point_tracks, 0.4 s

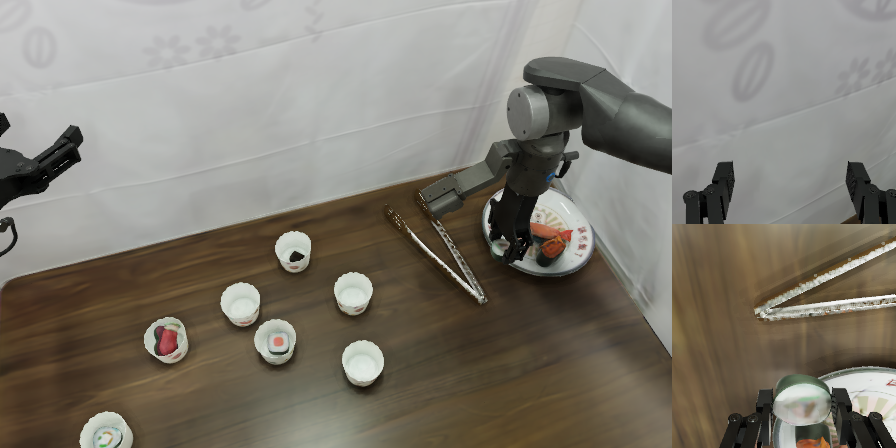R 251 33 820, 3 64 77, -24 -74 62, 38. L -292 -90 526, 22 -72 66, 97 18 -13, 72. Camera 801, 0 -56 -83
0: (521.1, 191.8, 0.728)
1: (510.6, 261.1, 0.802)
2: (494.1, 231.5, 0.838)
10: (-50.6, 219.1, 0.447)
11: (78.4, 138.5, 0.520)
12: (-7.8, 123.1, 0.532)

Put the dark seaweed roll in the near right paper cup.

0: (486.7, 215.8, 0.706)
1: (478.7, 280.4, 0.785)
2: (465.1, 256.9, 0.813)
10: (-50.4, 219.3, 0.447)
11: (78.4, 138.5, 0.520)
12: (-7.8, 123.2, 0.532)
